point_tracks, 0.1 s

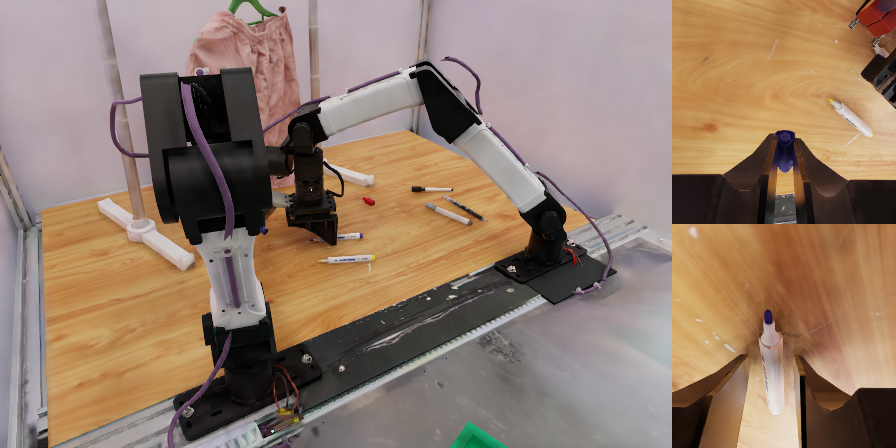R -16 25 953, 1 85 52, -15 -51 85, 31. L -144 -3 789, 3 54 84, 58 -69 42, 11. Camera 532, 0 -85 -52
0: (327.3, 185.1, 0.891)
1: (329.9, 242.4, 0.932)
2: (326.7, 229.7, 0.975)
10: (239.7, 180.3, 0.688)
11: (259.9, 216.5, 0.796)
12: (248.3, 228.7, 0.783)

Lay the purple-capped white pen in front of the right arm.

0: (326.7, 186.3, 0.892)
1: (329.2, 243.5, 0.933)
2: (326.0, 230.4, 0.976)
10: (239.7, 180.3, 0.688)
11: (257.9, 218.7, 0.794)
12: (250.4, 226.5, 0.785)
